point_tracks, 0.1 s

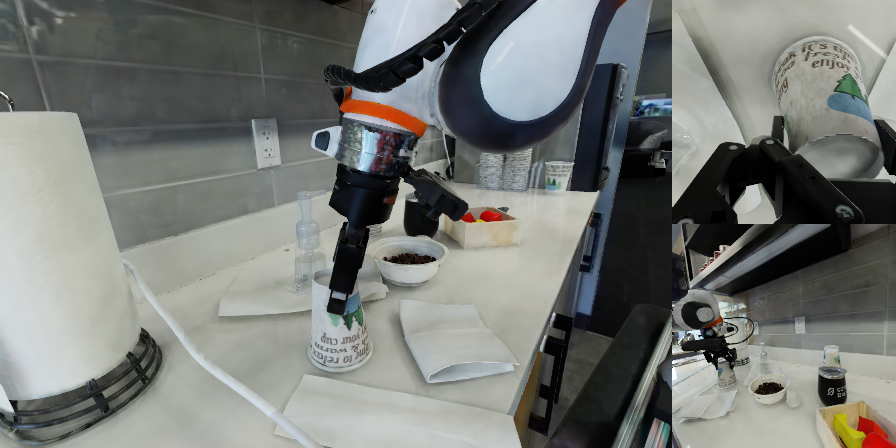R 4 92 427, -21 92 32, -13 30 -95, 66. Camera 302, -6 -95 -30
0: (361.1, 208.5, 0.389)
1: (343.1, 279.2, 0.467)
2: (334.9, 312.2, 0.387)

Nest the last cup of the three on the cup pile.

0: (358.2, 209.1, 0.388)
1: (340.9, 280.0, 0.466)
2: (332.1, 313.1, 0.386)
